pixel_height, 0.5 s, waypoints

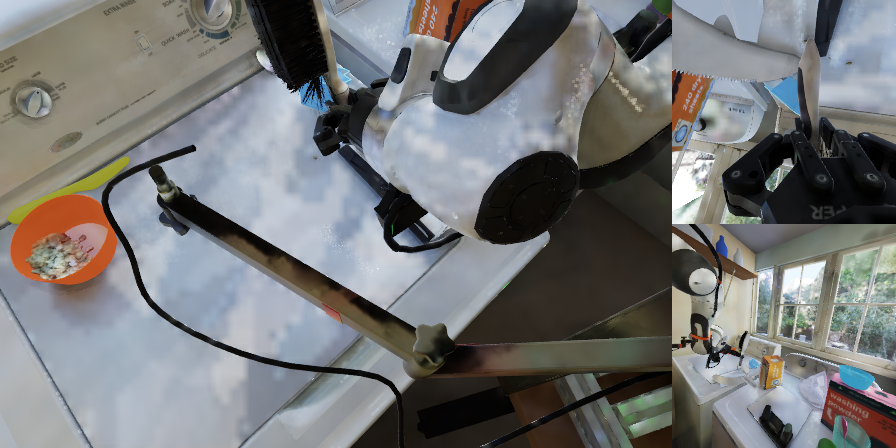R 10 427 396, -33 56 76, -83 21 -51, 23. Camera 533, 0 89 46, 100 0 0

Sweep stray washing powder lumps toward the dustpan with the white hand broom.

R353100111500498500477
